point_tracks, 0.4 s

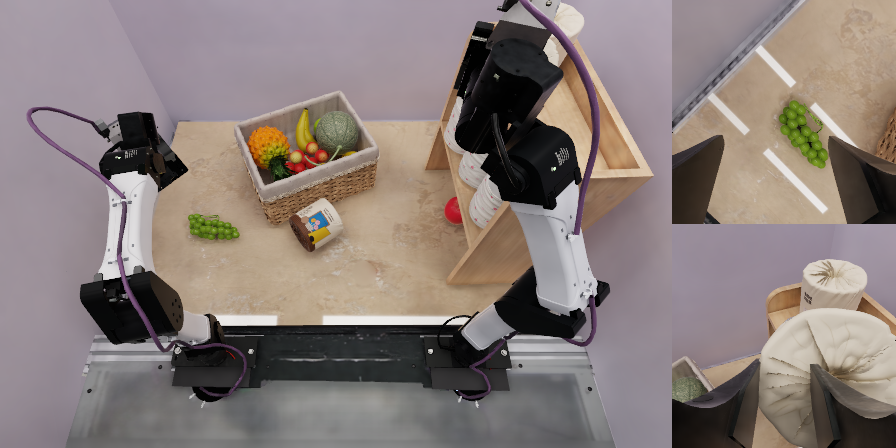R 236 -246 549, 34 -83 44, 94 30 -17, 36. L -419 -93 852, -50 -7 87, 69 -63 35, 84. Camera 945, 0 -48 -88
0: (479.8, 115.9, 0.496)
1: (474.7, 55.6, 0.554)
2: (512.6, 63.7, 0.544)
10: (160.0, 182.6, 0.748)
11: (174.7, 171.1, 0.870)
12: (136.2, 197.6, 0.834)

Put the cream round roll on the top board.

0: (494.9, 112.7, 0.514)
1: (499.0, 61.7, 0.575)
2: (512.1, 64.5, 0.571)
10: (160.1, 182.6, 0.748)
11: (174.9, 171.0, 0.870)
12: (136.1, 197.7, 0.834)
